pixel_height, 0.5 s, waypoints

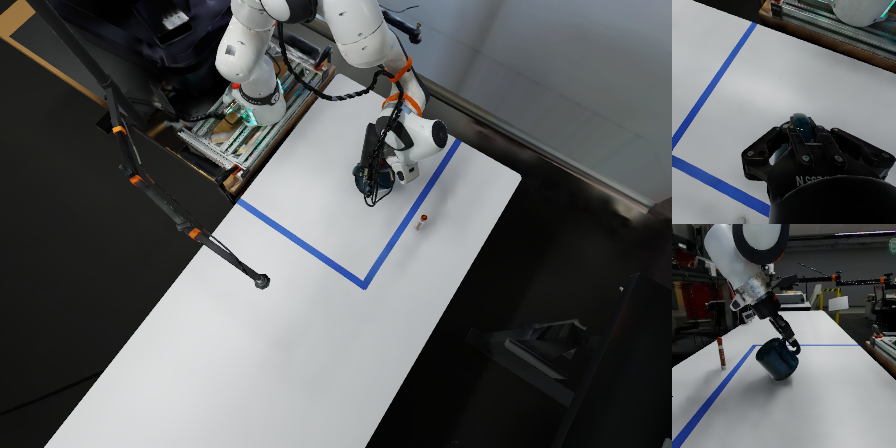R 81 1199 544, -53 84 11, 19 -1 98, 26. Camera 1310, 0 96 29, 100 0 0

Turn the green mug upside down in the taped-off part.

R348161083486528457474
